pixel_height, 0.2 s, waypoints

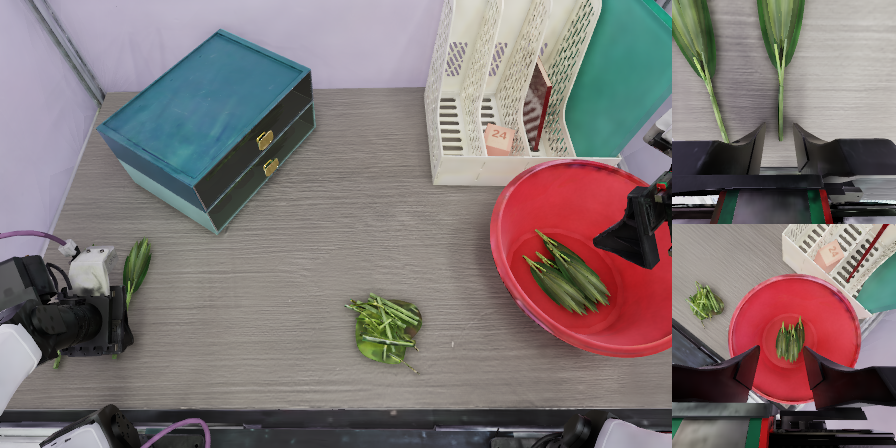R 369 491 283, -47 68 57, 77 1 63, 71. L -378 690 190, -1 91 42, 100 0 2, 40. Camera 707, -1 86 50, 100 2 0

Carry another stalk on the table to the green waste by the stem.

R619224216500500500501 L117337014499500500499
